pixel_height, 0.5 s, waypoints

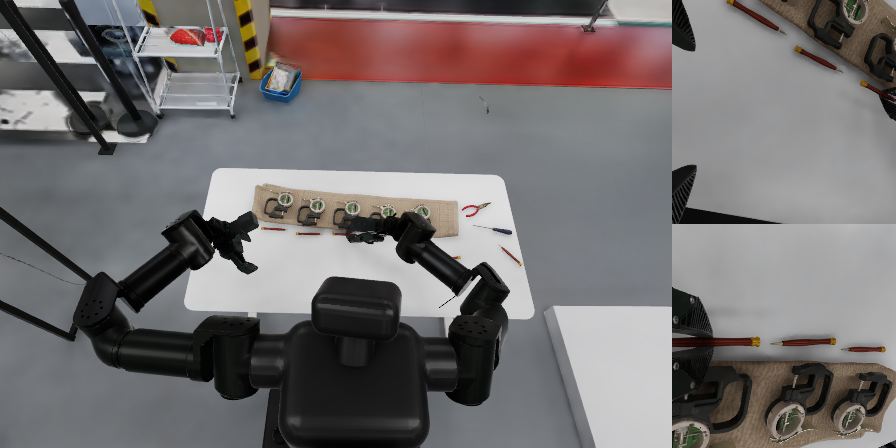R 60 1264 690, -57 77 30, 3 -34 94, 10. L -248 1172 558, 40 91 14, 32 1 -95, 96. Camera 1304, 1 86 50, 100 -1 0

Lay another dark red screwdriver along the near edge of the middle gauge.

R348237022500500500490 L256256131500500500500
